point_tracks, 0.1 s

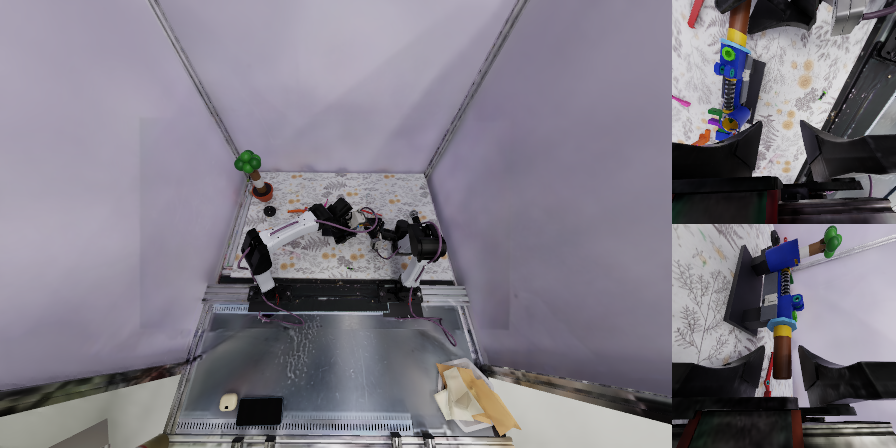R 157 2 1022, -93 -25 27, 1 -74 -67, 57. L 28 51 907, 46 29 84, 31 83 -46, 60. Camera 972, 0 -50 -87
0: (389.4, 230.3, 0.990)
1: (365.5, 229.7, 1.048)
2: (367.1, 218.7, 0.997)
10: (329.3, 228.0, 0.806)
11: (344.9, 242.7, 0.889)
12: (339.3, 227.8, 0.925)

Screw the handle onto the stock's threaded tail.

0: (389.6, 230.7, 0.988)
1: (365.5, 229.9, 1.045)
2: (367.2, 219.1, 0.993)
10: (329.3, 227.9, 0.806)
11: (344.8, 242.7, 0.889)
12: (339.2, 227.8, 0.925)
